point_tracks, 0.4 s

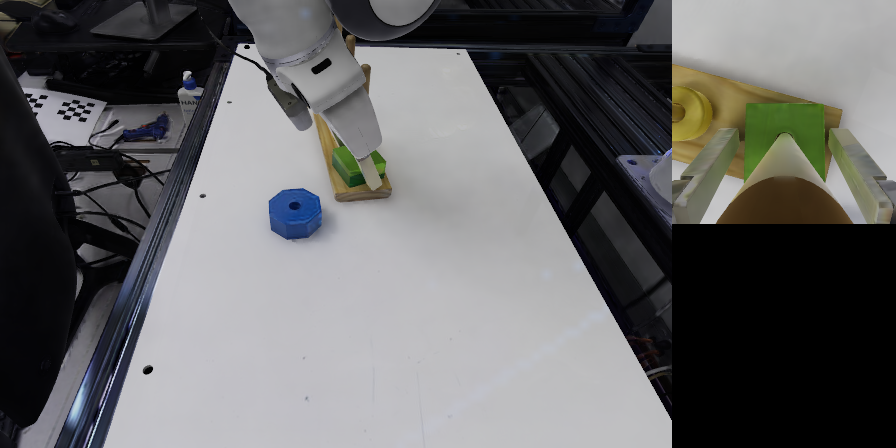R 33 -93 608, 35 51 79, 43 66 -62, 78. Camera 410, 3 -69 -72
0: (328.6, 101.7, 0.514)
1: (343.6, 144.1, 0.639)
2: (373.9, 181.0, 0.578)

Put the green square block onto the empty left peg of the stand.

0: (307.4, 84.6, 0.485)
1: (327.3, 132.5, 0.609)
2: (357.6, 170.3, 0.549)
